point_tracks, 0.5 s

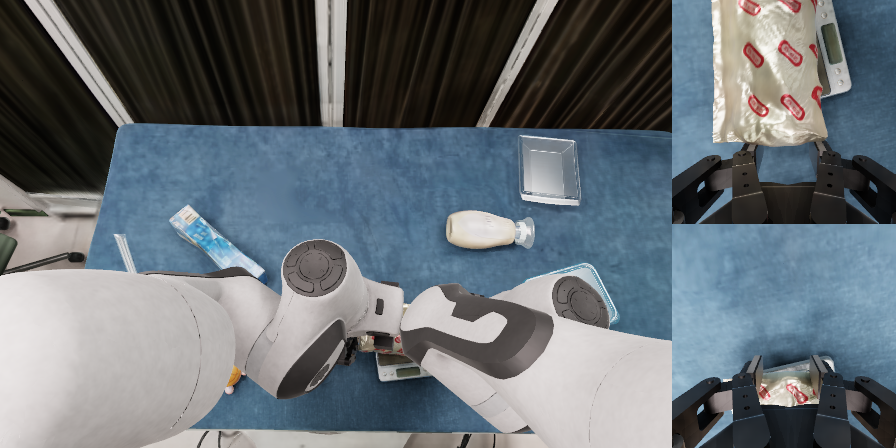R 195 199 791, -18 35 92, -16 91 -37, 42. L 31 181 799, 16 41 90, -15 91 -39, 42. Camera 856, 0 -38 -92
0: (486.5, 333.3, 0.680)
1: (453.7, 324.4, 0.802)
2: (451.4, 361.8, 0.779)
10: (343.7, 314.0, 0.692)
11: (351.8, 349.6, 0.787)
12: (356.7, 313.3, 0.811)

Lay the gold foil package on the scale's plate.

0: (518.1, 332.4, 0.649)
1: (478.0, 323.7, 0.771)
2: (476.9, 362.6, 0.748)
10: (322.4, 305.0, 0.667)
11: (335.3, 342.3, 0.763)
12: (340.7, 305.0, 0.786)
